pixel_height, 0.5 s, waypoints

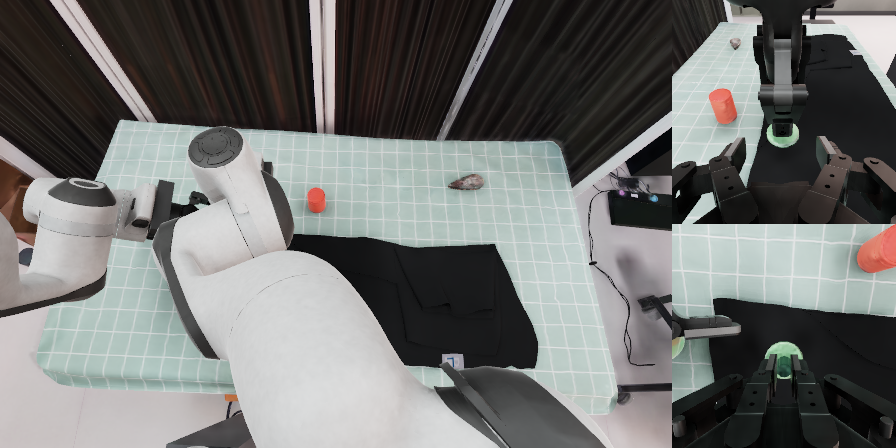R -154 747 265, -2 100 0, 100 2 2, 12. L -202 744 266, 87 50 0, 1 -1 -100, 64. Camera 864, 1 93 36, 100 -1 0

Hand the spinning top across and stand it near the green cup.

R260234119500501497488 L233233124501500500499
